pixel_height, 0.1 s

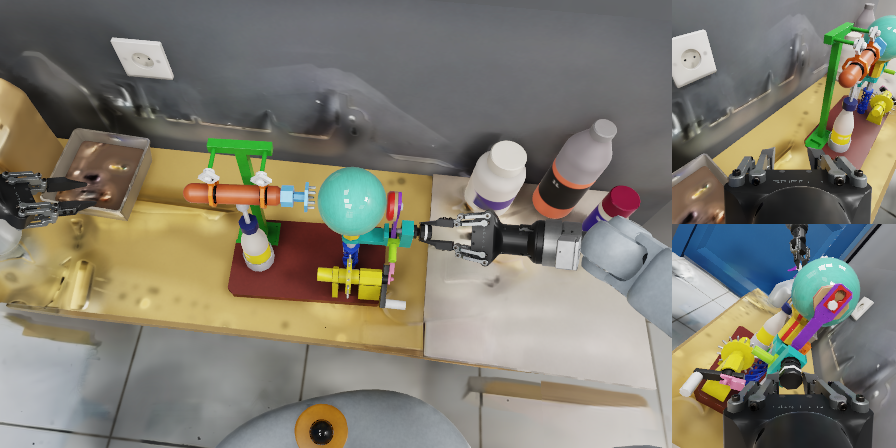R 154 814 407, -92 30 24, 2 -60 80, 27. L -407 737 438, 69 57 45, 54 0 -84, 40. Camera 991, 0 89 46, 100 0 0

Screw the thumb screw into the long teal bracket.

R426230179482499504473 L084194254500500500499
